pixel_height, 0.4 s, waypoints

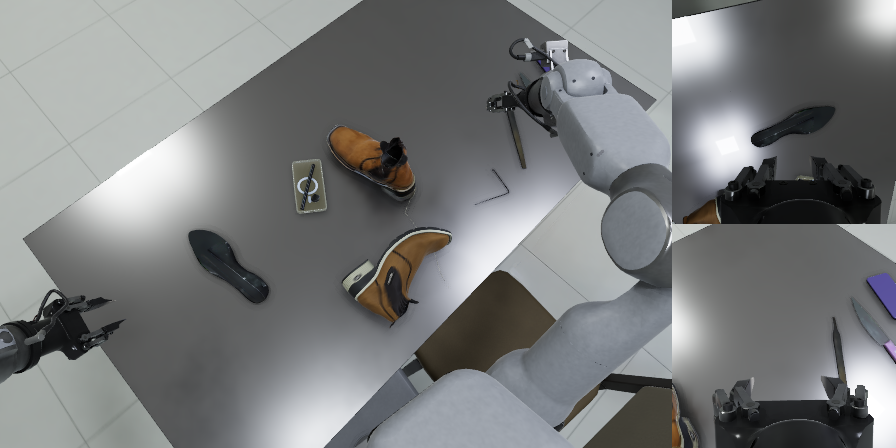R 387 852 662, -4 84 53, 100 0 8, 76. L -379 777 170, 25 86 44, -55 -25 80, 36. Camera 1104, 0 92 39, 100 0 0

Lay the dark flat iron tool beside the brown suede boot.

R451108241503480495501 L115312327500500500501
